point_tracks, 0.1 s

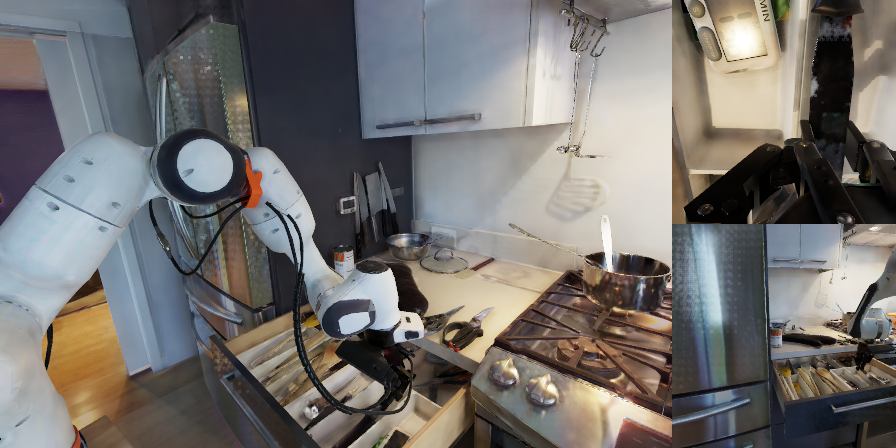R 139 405 795, 19 93 33, -66 -13 74, 27. Camera 506, -8 -97 -25
0: (386.6, 352.0, 0.756)
1: (401.3, 396.8, 0.778)
2: (385.9, 386.8, 0.813)

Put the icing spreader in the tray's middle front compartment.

0: (387.4, 351.8, 0.758)
1: (397.5, 393.4, 0.790)
2: (391.0, 389.2, 0.805)
